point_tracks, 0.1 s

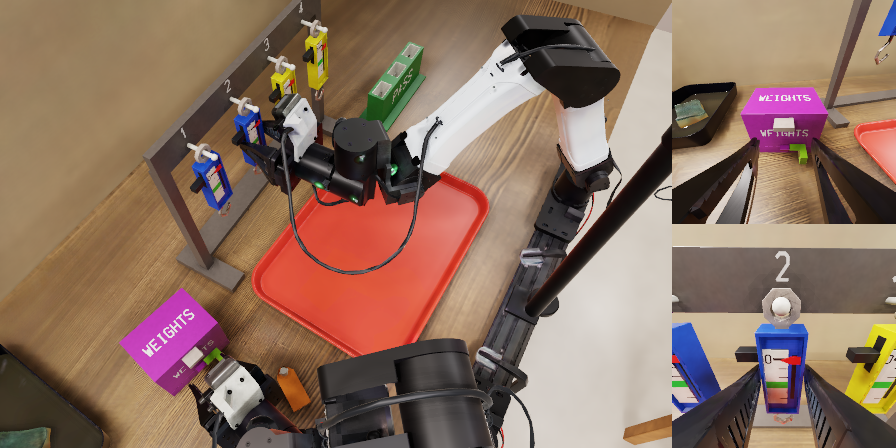R -123 -132 738, -87 -42 26, 49 -75 44, 43. L -174 213 688, -73 -45 51, 67 -64 38, 53. Camera 794, 0 -51 -86
0: (323.3, 168.0, 0.707)
1: (242.5, 151.1, 0.724)
2: (266.3, 122.9, 0.751)
10: (268.6, 432.5, 0.626)
11: (231.7, 356.1, 0.702)
12: (192.3, 395.4, 0.674)

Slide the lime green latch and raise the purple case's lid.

0: (330.1, 171.2, 0.700)
1: (245.5, 157.4, 0.713)
2: (274.7, 122.4, 0.747)
10: (257.0, 421.9, 0.634)
11: (221.8, 347.4, 0.710)
12: (182.3, 386.1, 0.682)
